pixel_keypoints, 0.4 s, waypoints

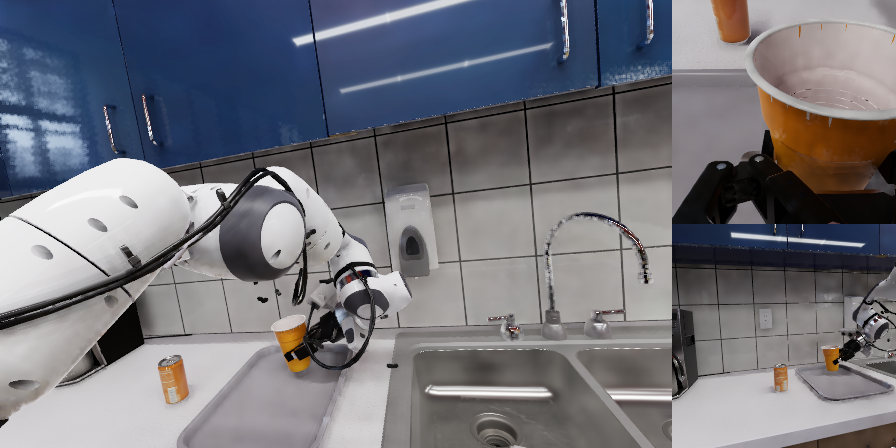R -110 325 849, -79 54 29, 25 -15 96, 70. Camera 469, -14 -98 -11

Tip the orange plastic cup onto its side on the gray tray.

R481609516463674538471660489
